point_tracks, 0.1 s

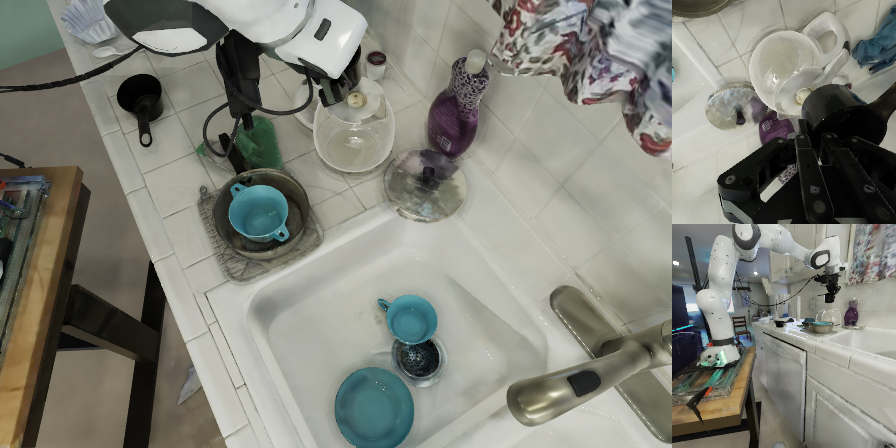R 8 -209 623, 33 6 94, -21 -97 13, 5. Camera 896, 0 -45 -89
0: (309.3, 42.3, 0.510)
1: (343.3, 88.0, 0.621)
2: (339.6, 71.9, 0.624)

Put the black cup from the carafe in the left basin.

0: (305.0, 42.9, 0.505)
1: (339.4, 87.3, 0.617)
2: (336.2, 74.2, 0.619)
